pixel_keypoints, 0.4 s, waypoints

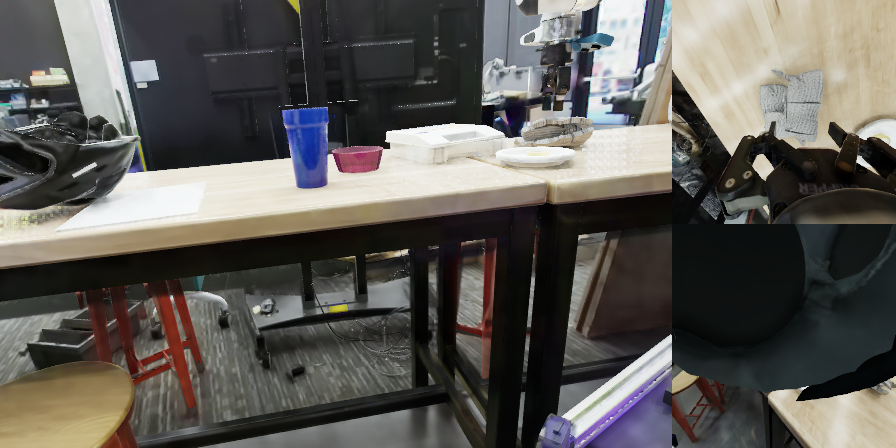R 563 -294 1031, 7 96 28, -19 29 -94, 88. Camera 168, -7 -95 -31

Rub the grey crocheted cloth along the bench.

R718282506707352507721357508
